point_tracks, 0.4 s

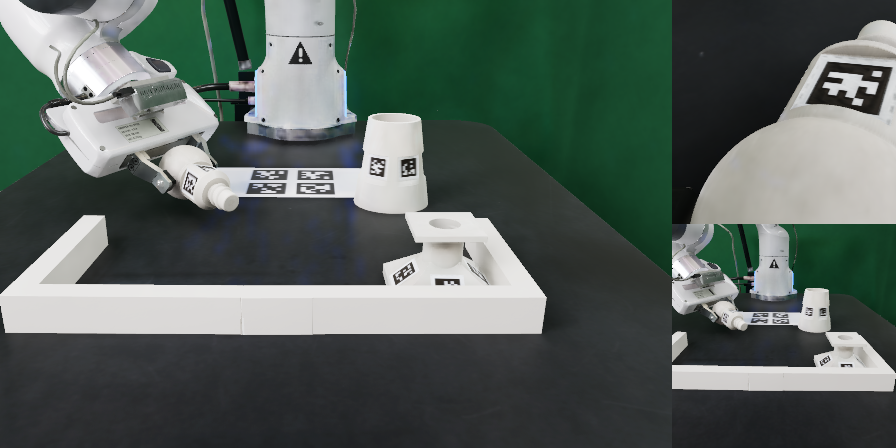R -166 -58 716, 68 73 -7, -42 31 -86, 60. Camera 240, 2 -94 -35
0: (113.8, 94.2, 0.724)
1: (206.5, 163.4, 0.750)
2: (162.0, 180.5, 0.681)

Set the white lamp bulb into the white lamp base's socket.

0: (126.9, 56.3, 0.687)
1: (210.1, 138.7, 0.702)
2: (196.1, 138.8, 0.664)
